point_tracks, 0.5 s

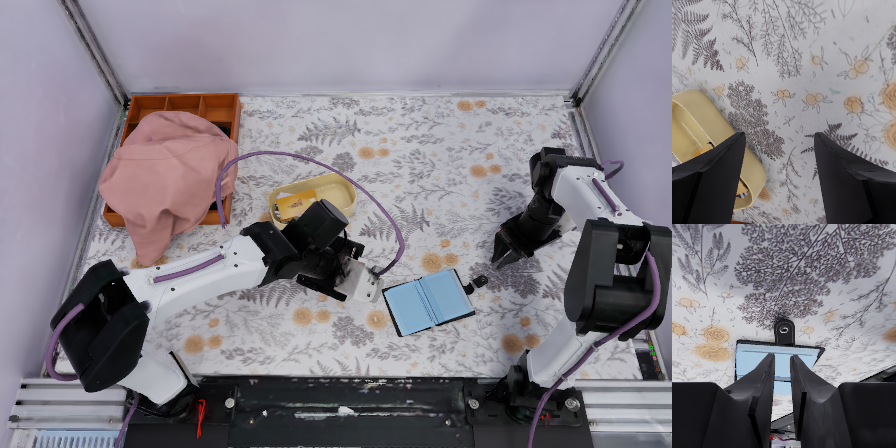R 324 70 988, -6 55 83, 49 74 -46, 13. L -6 75 955, 50 22 84, -34 94 -4, 51. Camera 964, -2 -50 -87
0: (524.2, 226.3, 0.888)
1: (496.5, 253.5, 0.996)
2: (507.2, 266.4, 0.981)
10: (296.8, 252.9, 0.855)
11: (326.4, 281.8, 0.953)
12: (339.3, 246.1, 0.957)

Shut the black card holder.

0: (516.5, 232.6, 0.896)
1: (489.6, 259.0, 1.003)
2: (500.2, 271.9, 0.989)
10: (311.1, 295.3, 0.851)
11: (351.5, 306.8, 0.948)
12: (368.4, 277.4, 0.922)
